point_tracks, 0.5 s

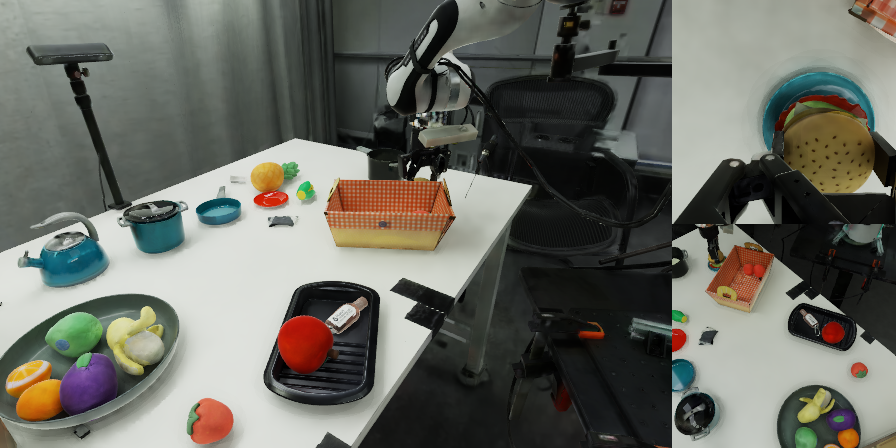R 226 -96 1036, 3 87 49, -94 18 -27, 63. Camera 472, -3 -88 -48
0: (425.5, 143.1, 0.978)
1: (435.6, 185.1, 1.048)
2: (407.6, 190.0, 1.025)

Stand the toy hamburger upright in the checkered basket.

0: (423.6, 89.8, 0.892)
1: (428.8, 141.4, 0.949)
2: (410.7, 141.7, 0.950)
